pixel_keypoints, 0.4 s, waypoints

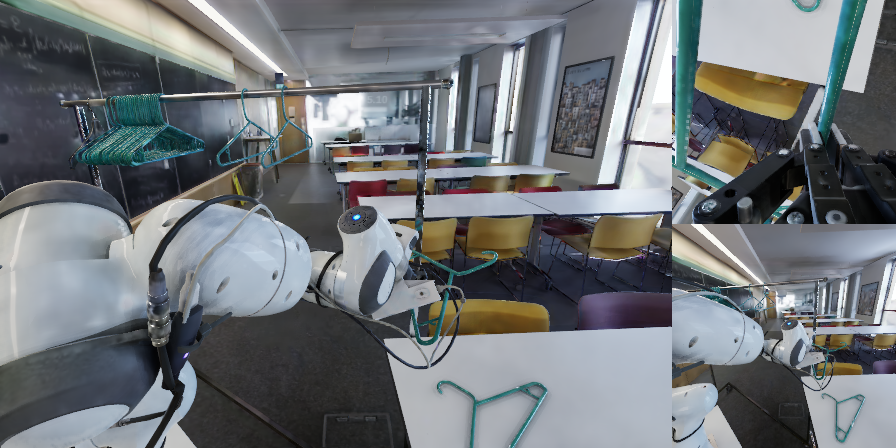R 177 175 798, 42 55 72, -90 37 24, 9. Camera 772, -3 -95 -31

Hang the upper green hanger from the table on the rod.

R516503590552524558547531559
